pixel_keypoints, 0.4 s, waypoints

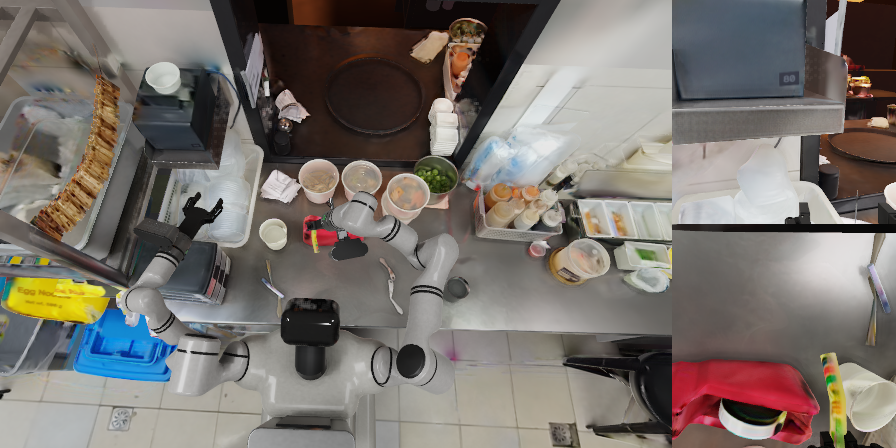R -64 9 1083, -36 12 93, -92 12 -37, 11. L -365 -68 1029, 29 -76 59, 96 27 -12, 62. Camera 1185, 2 -40 -92

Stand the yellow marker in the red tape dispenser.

R491476522472473508467478510
